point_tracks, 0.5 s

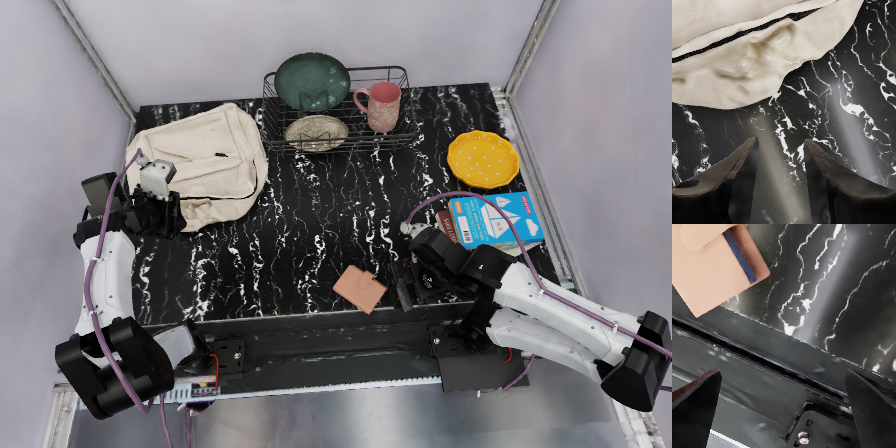R 170 156 893, -34 19 92, 89 -26 38, 88. L -358 -10 909, 22 -27 94, 96 24 -16, 33. Camera 932, -2 -48 -88
0: (445.7, 293.1, 0.783)
1: (393.2, 303.1, 0.873)
2: (433.3, 287.2, 0.914)
10: (139.0, 235.5, 0.796)
11: (186.0, 222.5, 0.905)
12: (164.7, 216.8, 0.913)

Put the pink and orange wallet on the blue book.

0: (414.7, 300.3, 0.783)
1: (366.4, 314.6, 0.870)
2: (395.1, 277.0, 0.910)
